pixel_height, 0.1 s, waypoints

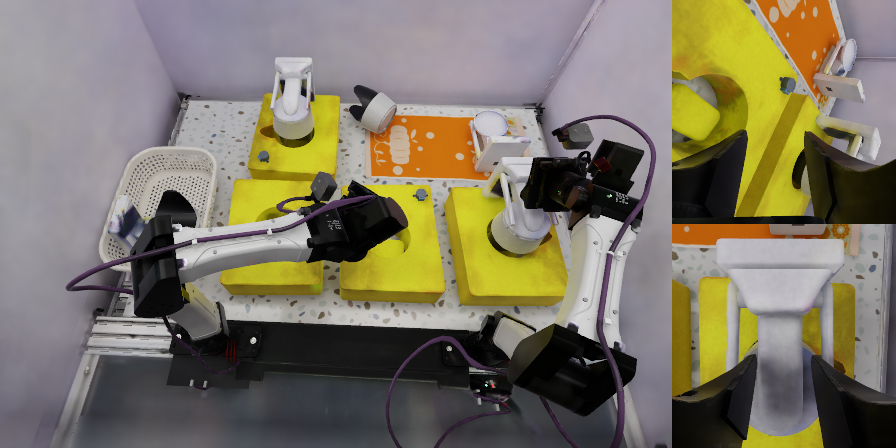R 412 671 434, 0 66 75, 100 -1 1, 46. L 85 686 401, 18 56 81, 49 -76 42, 47. Camera 893, -1 88 47, 100 1 0

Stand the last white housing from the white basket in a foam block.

R542191250502499500499 L350211185492496513501
